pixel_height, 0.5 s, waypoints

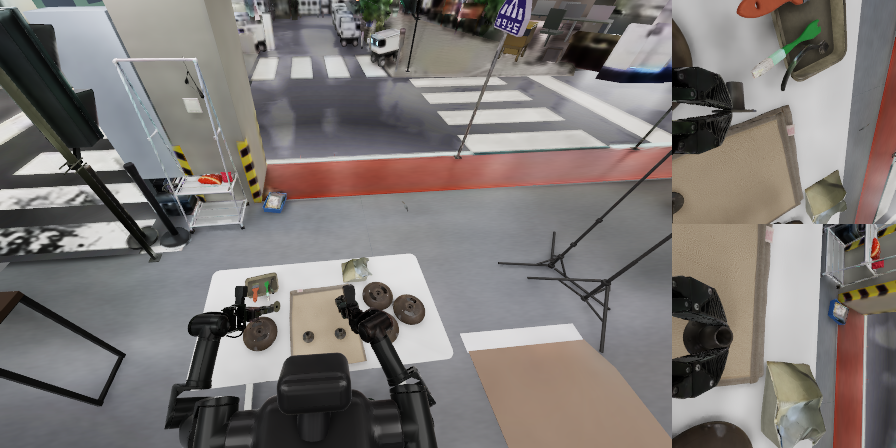R 37 1194 624, -21 65 73, 97 2 26, 23. L -305 1195 571, 47 70 54, 88 -41 -24, 3. Camera 1278, 0 73 69, 100 0 0

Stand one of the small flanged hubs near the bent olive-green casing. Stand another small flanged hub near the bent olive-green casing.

R363282100502520499477 L288296118531540549497
